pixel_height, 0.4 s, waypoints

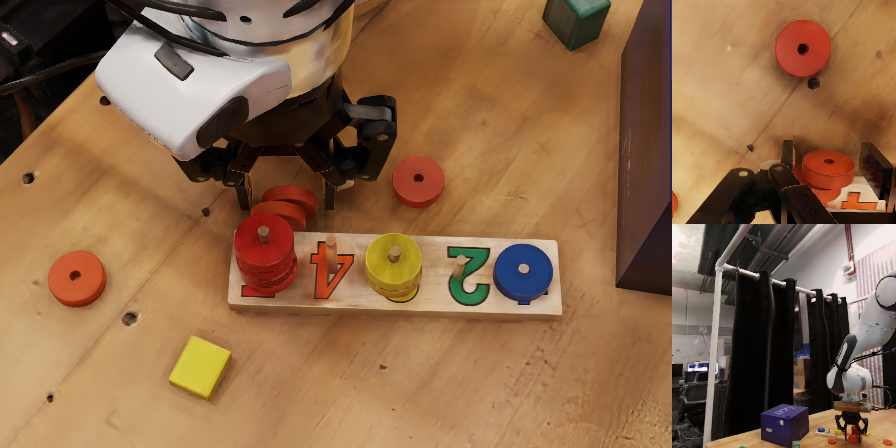R -34 560 308, 1 100 0, 100 -1 0, 48. Camera 581, 0 89 45, 100 0 0

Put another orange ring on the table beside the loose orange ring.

R288194020500500500494
